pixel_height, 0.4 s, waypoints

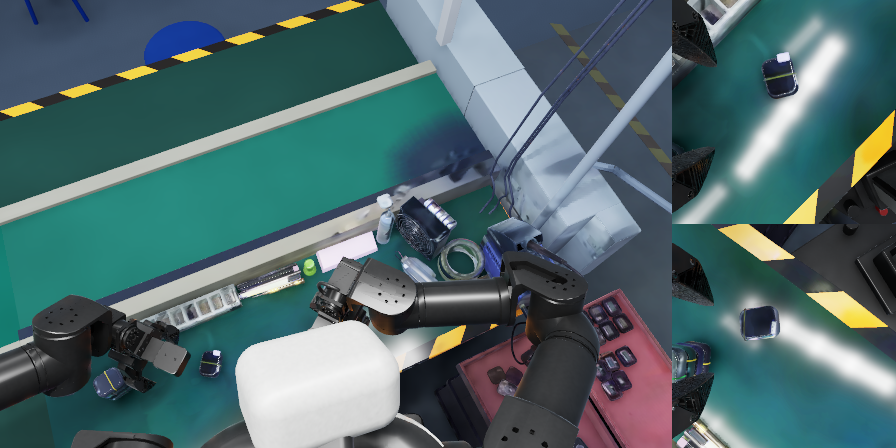R 6 1137 296, -3 100 2, -88 -4 46, 67. L -355 1143 206, 12 99 -7, -40 -2 -92, 78. Camera 1227, 0 91 42, 100 0 0

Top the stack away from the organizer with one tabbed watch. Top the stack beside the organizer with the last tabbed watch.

R337346061516486488498 L203360058501468495499
